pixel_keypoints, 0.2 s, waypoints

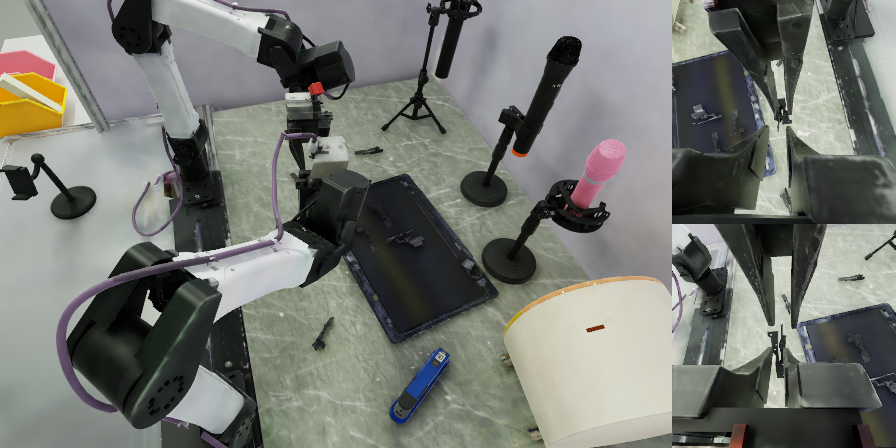R -46 -49 767, -23 -54 81, 97 -7 23, 16. L -47 -94 772, 10 98 -16, -99 9 -10, 22. Camera 741, 1 -61 -79

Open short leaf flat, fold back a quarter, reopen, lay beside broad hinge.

R489515500470462503481461498 L470337500465427501484425500
